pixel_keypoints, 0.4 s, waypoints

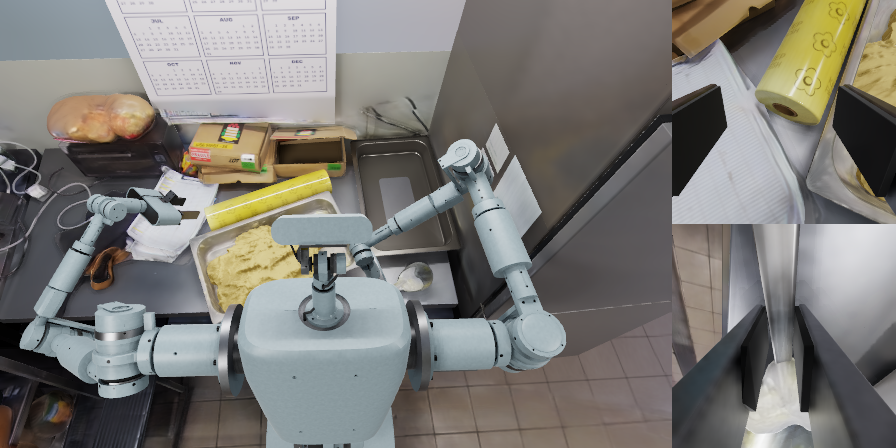R 162 219 1314, 29 42 86, -32 -80 50, 16. L -491 -52 1321, 44 0 90, 73 58 -36, 70. Camera 1271, 1 -53 -85

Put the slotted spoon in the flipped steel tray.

R546566427554584440550577433 L323475500363489499344465501
